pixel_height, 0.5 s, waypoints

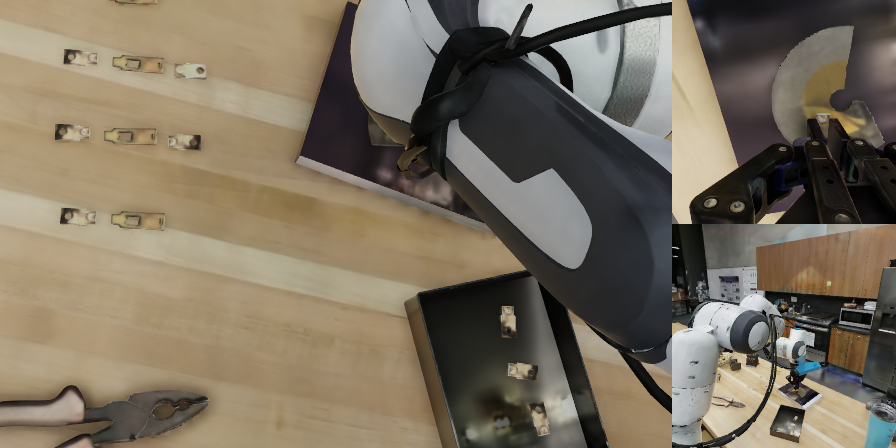R 247 661 318, 1 100 1, -46 1 -89, 11. Camera 695, 25 92 29, 96 -26 0

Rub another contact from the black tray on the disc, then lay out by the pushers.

R391102030499580501489
